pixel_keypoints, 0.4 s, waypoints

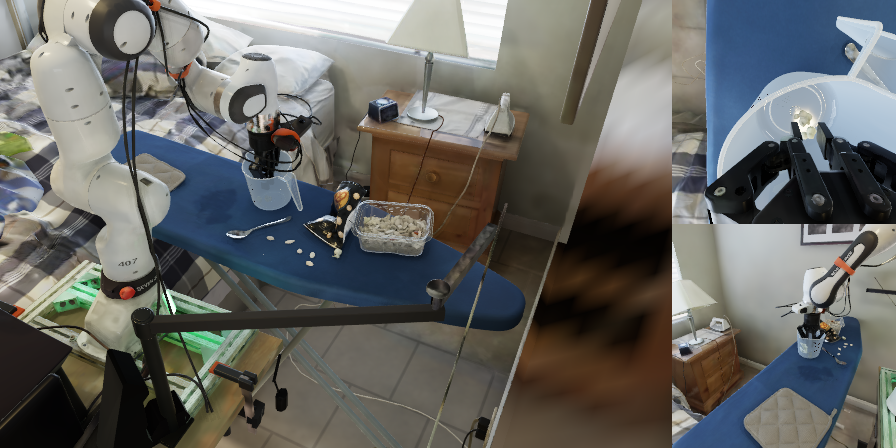R -179 -109 1552, 0 79 61, -37 56 -74, 23. Camera 914, 0 -79 -61

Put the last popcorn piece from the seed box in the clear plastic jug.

R428338467436394470426409466
